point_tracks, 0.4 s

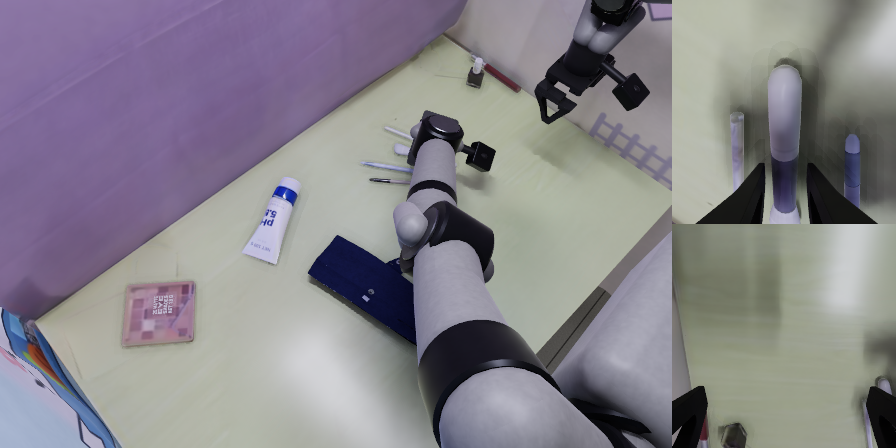R 391 -209 979, 0 51 86, -69 63 -37, 88. L 173 -131 1089, 2 16 99, -34 93 -15, 23. Camera 889, 0 -51 -86
0: (588.6, 49.4, 0.876)
1: (578.8, 86.2, 0.999)
2: (544.7, 120.6, 0.959)
10: (435.9, 135.7, 0.970)
11: (422.8, 165.9, 1.085)
12: (429.9, 145.3, 1.092)

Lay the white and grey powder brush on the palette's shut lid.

0: (588.6, 49.6, 0.876)
1: (579.1, 85.9, 0.999)
2: (544.5, 120.9, 0.959)
10: (436.5, 135.7, 0.972)
11: (424.0, 164.1, 1.088)
12: (429.8, 147.2, 1.093)
